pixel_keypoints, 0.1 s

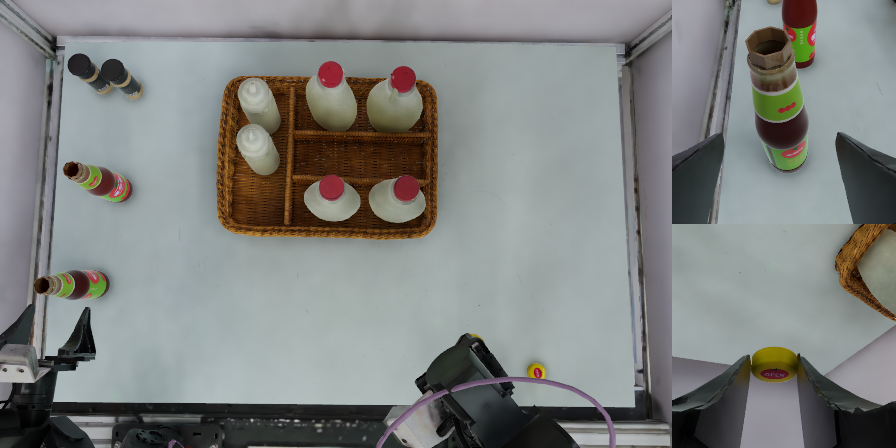R 186 178 735, -10 -10 99, -58 -80 -14, 32. L -455 144 860, 4 -97 25, 100 6 7, 82. Camera 1008, 0 -11 -99

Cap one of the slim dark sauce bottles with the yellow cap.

R668743500641707499624674501 L217742537264636537199629535
